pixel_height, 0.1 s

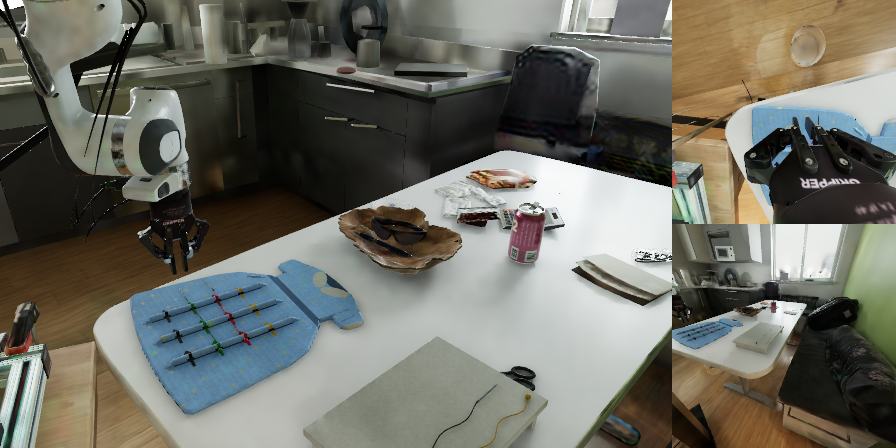R -310 519 878, -1 100 -1, 87 1 48, 20. Camera 572, 0 44 90, 100 0 0

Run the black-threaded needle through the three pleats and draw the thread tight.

R189243124501517499499
